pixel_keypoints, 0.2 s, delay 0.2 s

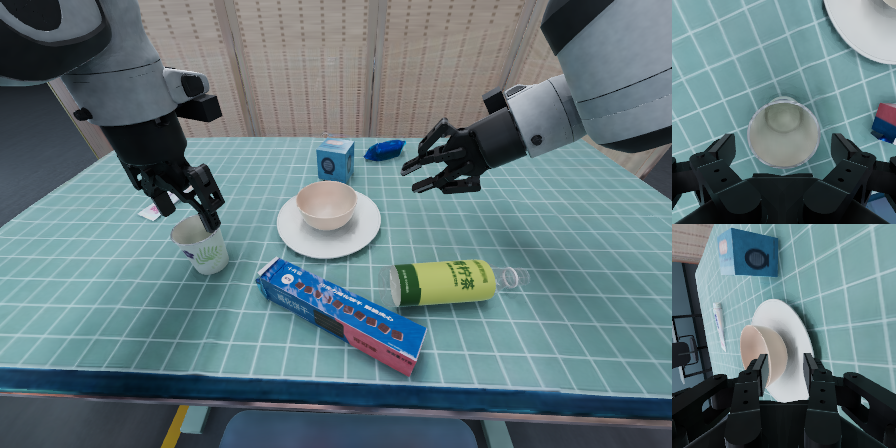R 142 -83 469, -74 31 60, 61 69 39, 32. L -219 -9 400, 2 74 67, 91 26 -32, 85. Camera 362, -2 -74 -67

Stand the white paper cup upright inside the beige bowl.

R654379500573412500587446500 L322390523385513517332485519
